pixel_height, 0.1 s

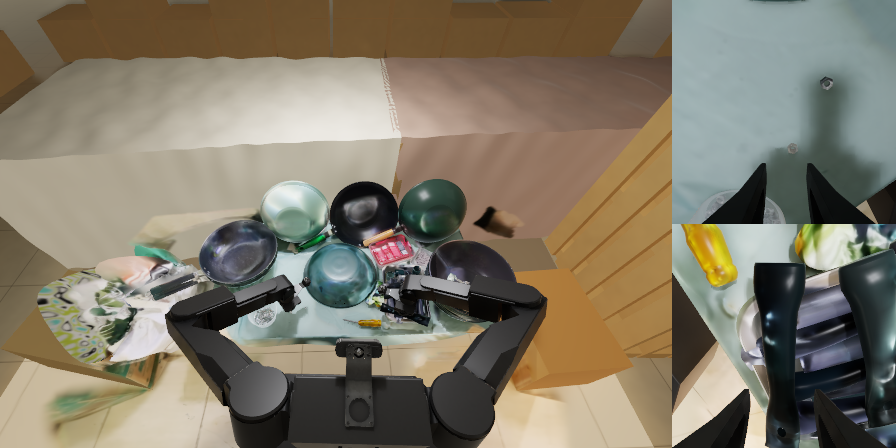R 244 1081 489, 0 100 0, 34 0 94, 42. L -190 1126 520, 2 100 2, 64 0 -77, 26. Camera 1171, -1 77 64, 100 1 0

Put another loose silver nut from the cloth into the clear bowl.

R403308090500500500501 L290309030498501500501
